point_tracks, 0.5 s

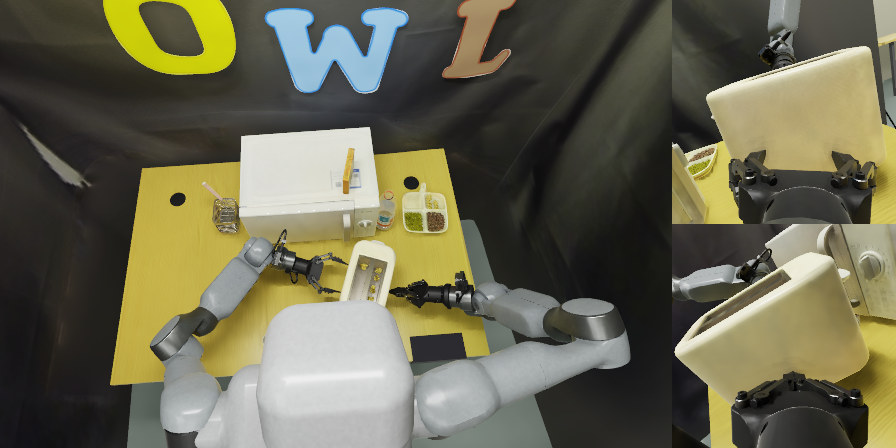R 167 212 1277, -90 1 44, 36 -55 75, 0. L 28 174 1298, 95 29 13, -27 95 -13, 89. Camera 1356, -1 -42 -91
0: (427.1, 293.8, 1.223)
1: (388.3, 293.6, 1.269)
2: (390.0, 289.3, 1.284)
10: (308.7, 268.2, 1.282)
11: (340.0, 295.1, 1.290)
12: (349.1, 261.9, 1.305)

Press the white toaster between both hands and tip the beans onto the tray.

0: (414.3, 291.8, 1.211)
1: (375.0, 291.7, 1.251)
2: (376.6, 287.2, 1.266)
10: (302.1, 268.2, 1.265)
11: (334.2, 295.2, 1.270)
12: (343.3, 261.8, 1.284)
